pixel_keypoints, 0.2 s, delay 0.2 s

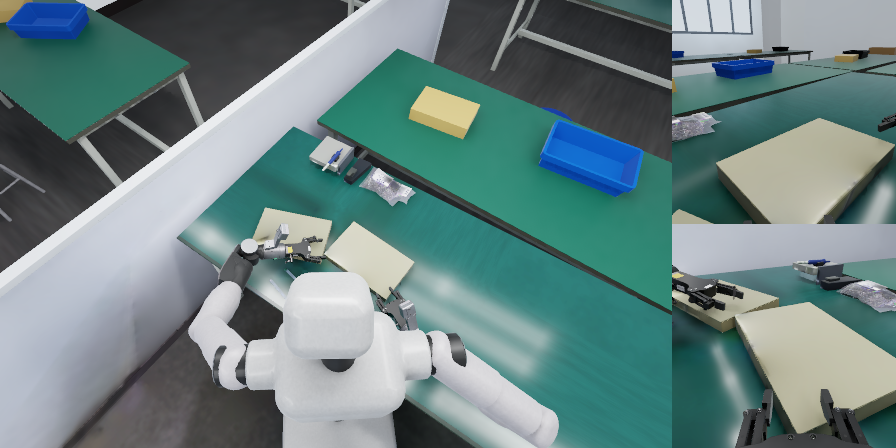R 173 247 1249, -43 -64 64, 90 -37 23, 46. L -57 94 1340, 96 -2 29, 18 83 -53, 69. Camera 1256, 0 -53 -85

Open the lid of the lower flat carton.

R568650501544612502557603500 L456541502489556499485522503
